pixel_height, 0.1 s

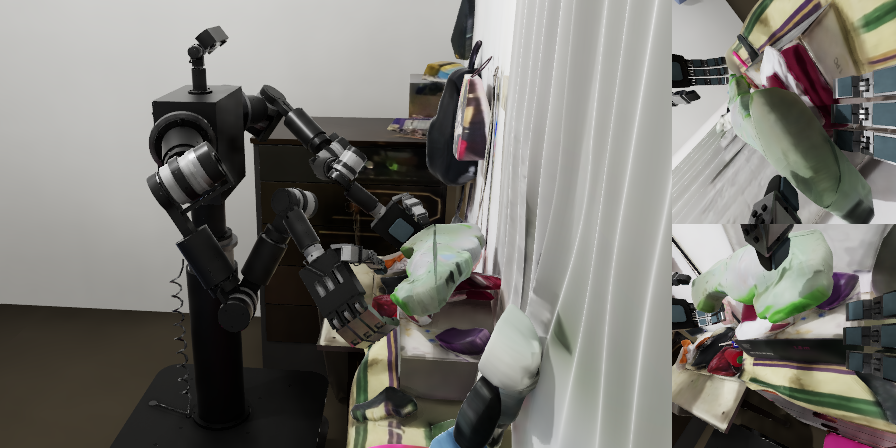R 99 666 1387, 54 35 76, 6 -92 39, 97, tips -110 -48 141, -147 -157 135, -121 -177 135, -96 -197 127. L 251 664 1726, 16 -13 -98, 22 97 -9, 73, tips -112 57 137, -130 139 136, -105 158 136, -80 176 128. Camera 1006, 0 34 94, 100 0 0

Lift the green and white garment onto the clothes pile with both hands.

R375289348500500500499t500499500i500500500m500500500 L427233345501500504505t500498501i496504500m496505500r497505500
